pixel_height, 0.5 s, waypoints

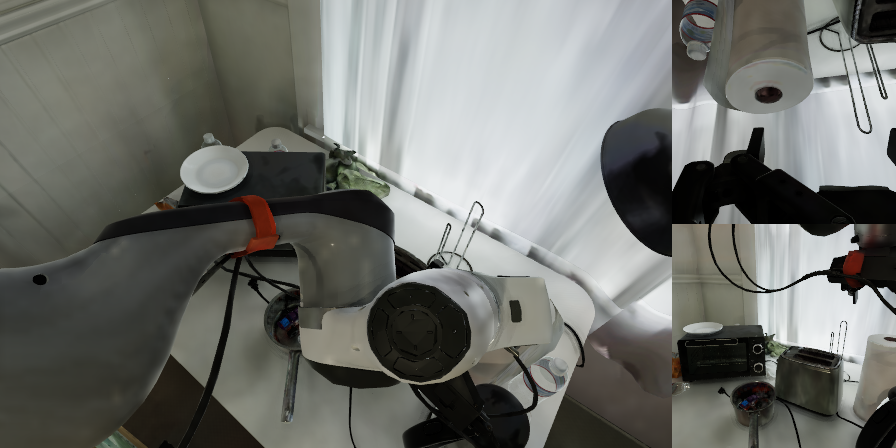R 214 517 263, 47 75 46, -67 -3 74, 88. Camera 913, 0 79 62, 100 0 0

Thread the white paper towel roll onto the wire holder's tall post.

R487283416503493492500
